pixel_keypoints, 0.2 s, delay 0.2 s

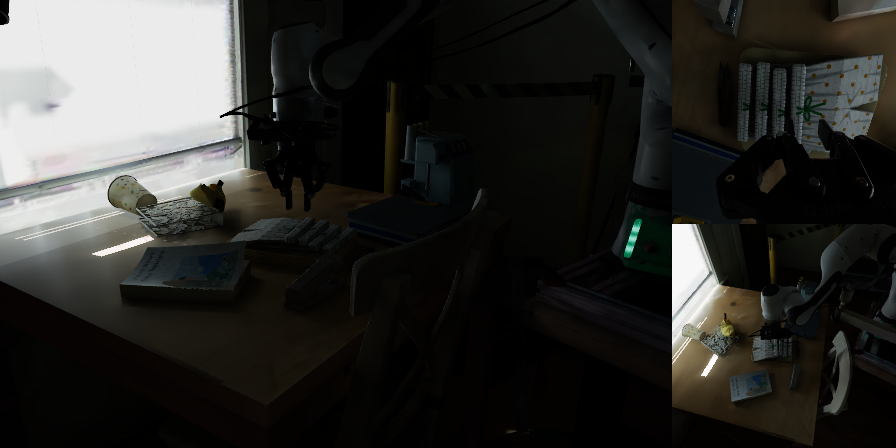R -77 -40 1180, 0 95 33, -96 -9 27, 36. Camera 449, 0 -95 -33

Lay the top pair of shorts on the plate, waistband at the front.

R462394498477483497449478499
